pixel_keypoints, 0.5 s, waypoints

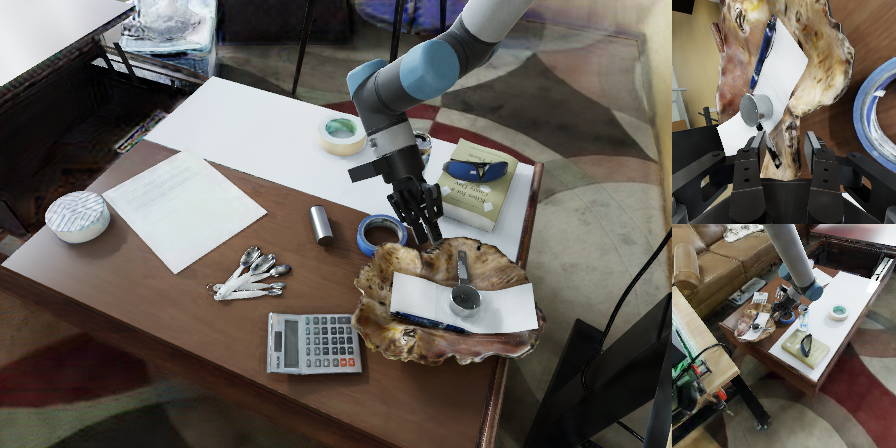R 160 17 791, 37 92 12, -39 3 92, 35. Camera 691, 3 -65 -76

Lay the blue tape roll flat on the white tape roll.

R566408481599507505573503504
